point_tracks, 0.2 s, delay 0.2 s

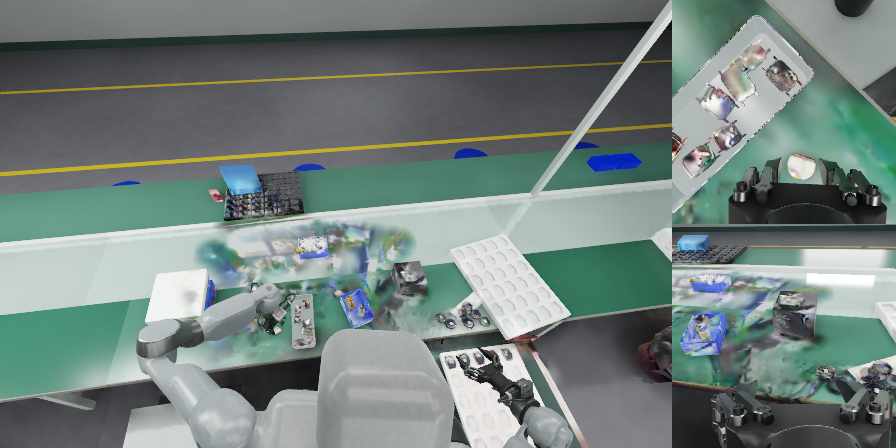R 460 448 1072, -29 -26 92, 94 -23 24, 89. L -243 445 1296, 3 66 75, -61 61 -51, 44. Camera 1332, 2 -62 -78
0: (494.4, 377.4, 0.962)
1: (454.6, 358.0, 1.059)
2: (481.1, 347.6, 1.085)
10: (272.9, 317.6, 1.206)
11: (272.7, 335.8, 1.280)
12: (283.5, 323.9, 1.313)

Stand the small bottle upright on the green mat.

10: (271.0, 297.8, 1.231)
11: (283.9, 317.5, 1.295)
12: (290.0, 303.4, 1.328)
